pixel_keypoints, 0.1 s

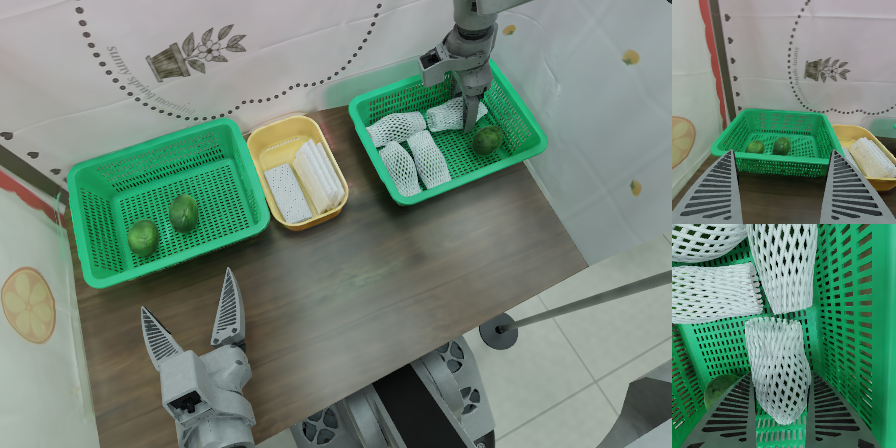R 284 -248 935, 19 38 90, -22 -88 42, 71. L -217 105 613, -39 -66 65, 90 -41 13, 119. Camera 827, 0 -35 -93

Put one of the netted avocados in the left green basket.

R634257448636340455622296453
